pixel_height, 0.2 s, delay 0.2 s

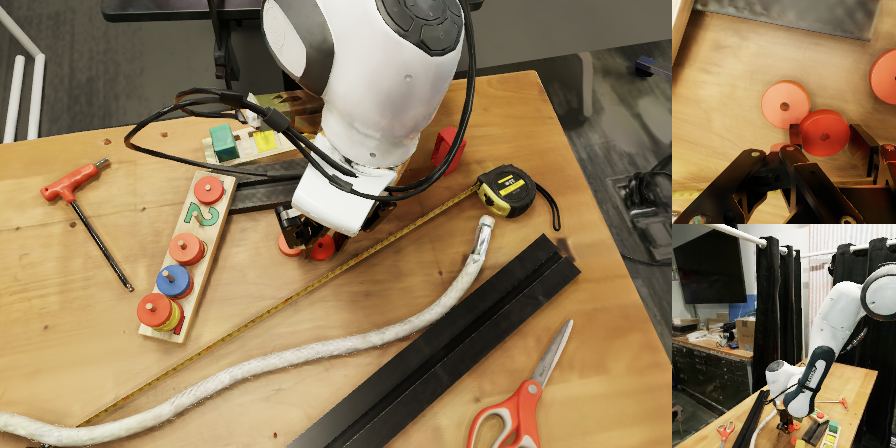R -16 582 269, -23 97 -6, 91 23 33, 36. Camera 601, 0 89 46, 100 0 0

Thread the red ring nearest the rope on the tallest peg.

R321243020500500500465
